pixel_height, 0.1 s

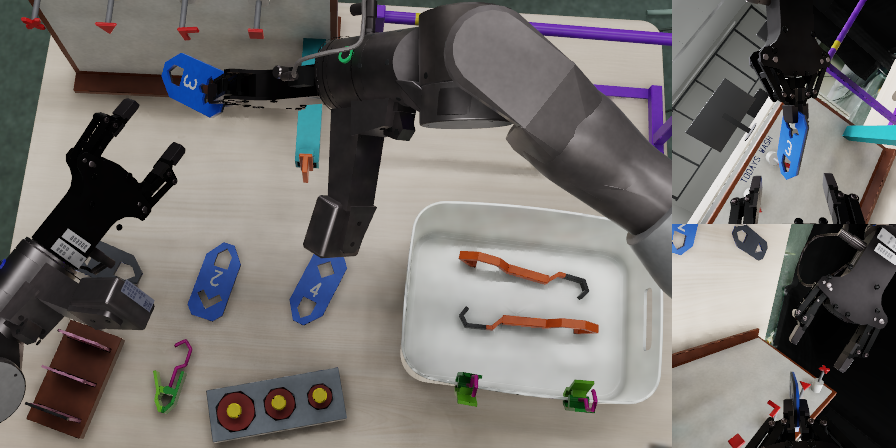R -104 688 326, -75 62 22, -66 -73 -19, 5. L -173 712 297, 56 -1 83, 51 79 -34, 58. Camera 975, 0 96 28, 100 0 0

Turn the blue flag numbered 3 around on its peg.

R208096286510487490495 L131132266494503507501
